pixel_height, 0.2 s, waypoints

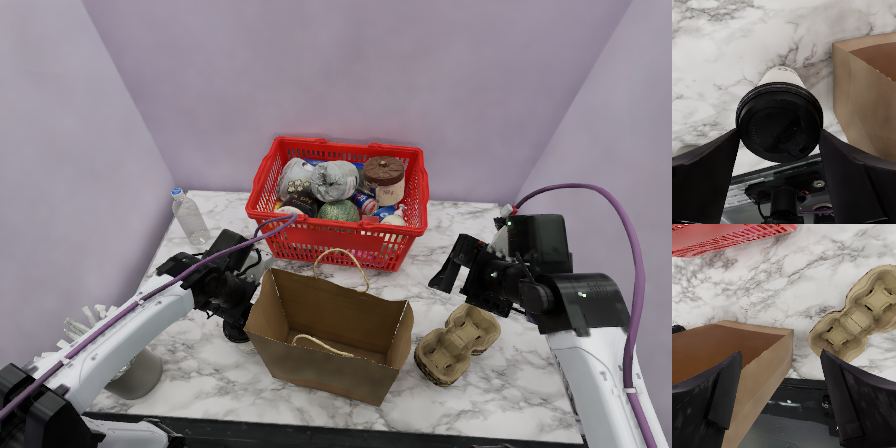R 223 545 304, -20 76 62, 90 40 -19, 80. L -208 699 318, 13 95 29, 91 0 -42, 77. Camera 833, 0 76 65, 100 -1 0

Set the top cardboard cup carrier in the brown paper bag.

R466296264487526493501 L241320125496500502497
